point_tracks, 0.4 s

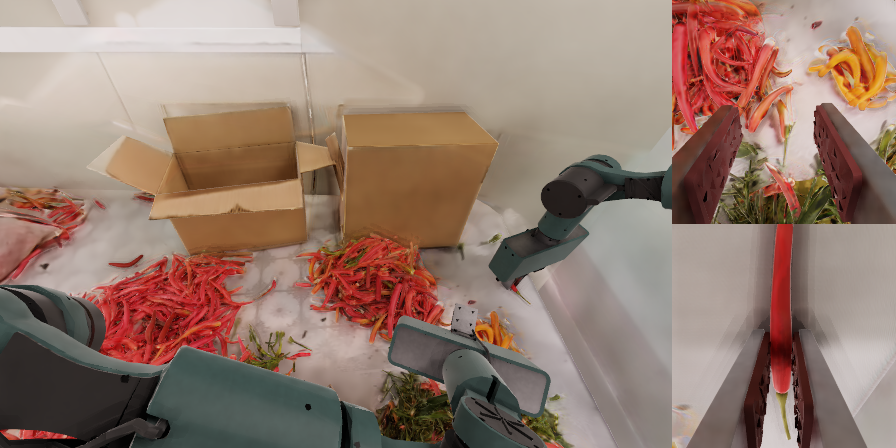R 355 116 647, -1 66 75, 93 -26 25, 8. L 166 167 468, 24 13 96, 93 25 -26, 32. Base. Camera 559, -1 -70 -71
0: (540.3, 245.0, 0.558)
1: (505.8, 283.7, 0.644)
2: (516.9, 279.3, 0.651)
10: (461.3, 361.6, 0.352)
11: (468.1, 344.3, 0.461)
12: (431.8, 332.0, 0.474)
base: (0.000, 0.000, 0.000)

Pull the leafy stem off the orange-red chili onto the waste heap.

0: (541.7, 243.9, 0.554)
1: (507.7, 282.6, 0.641)
2: (517.5, 279.0, 0.647)
10: (461.3, 360.4, 0.353)
11: (468.2, 343.4, 0.462)
12: (431.6, 331.1, 0.476)
